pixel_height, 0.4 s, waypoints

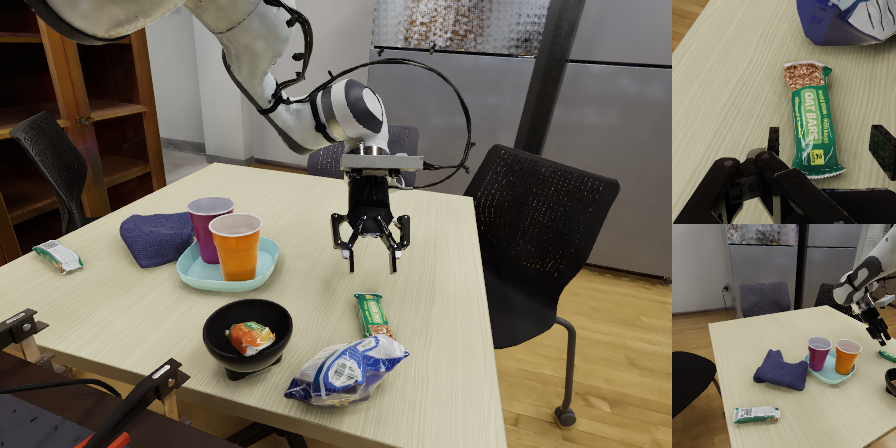R 78 347 557, 5 69 -72, -100 -1 -8, 68. Camera 421, 2 43 90, 100 -5 0

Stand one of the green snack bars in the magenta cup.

R371273069499502500500
